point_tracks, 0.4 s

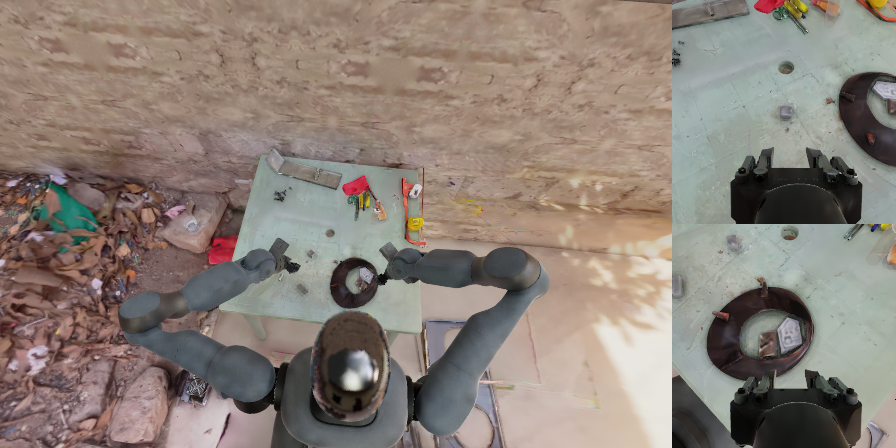R 174 212 1399, -17 31 93, 79 -52 32, 39. L -163 154 1426, 26 10 96, 81 52 -27, 45. Camera 1430, 2 -51 -86
0: (390.7, 273.1, 1.287)
1: (375.1, 283.2, 1.389)
2: (386.6, 274.6, 1.408)
10: (282.5, 263.1, 1.311)
11: (301.3, 267.5, 1.417)
12: (288.4, 258.5, 1.435)

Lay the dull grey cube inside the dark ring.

0: (405.5, 276.0, 1.275)
1: (388.8, 285.9, 1.378)
2: (400.1, 277.4, 1.396)
10: (290.1, 253.6, 1.350)
11: (306.3, 261.5, 1.455)
12: (294.5, 252.4, 1.474)
